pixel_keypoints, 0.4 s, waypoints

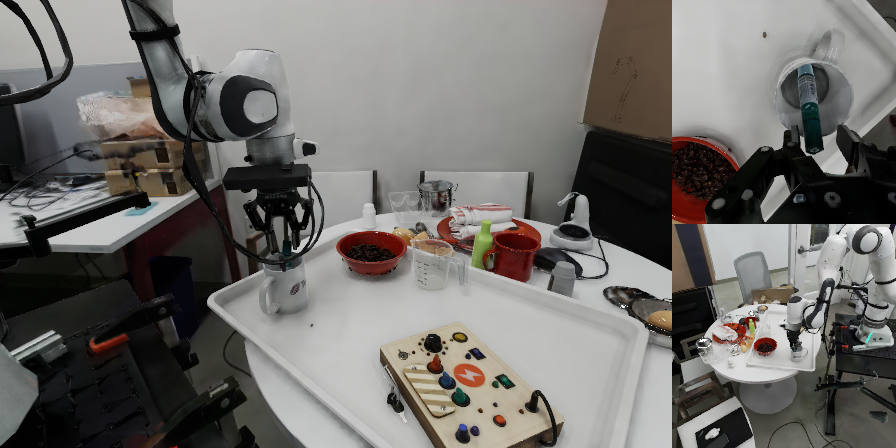R -104 40 681, 6 92 38, -99 2 10, 38. Camera 417, -6 -92 -39

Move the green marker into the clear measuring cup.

R443445504465530505437531503
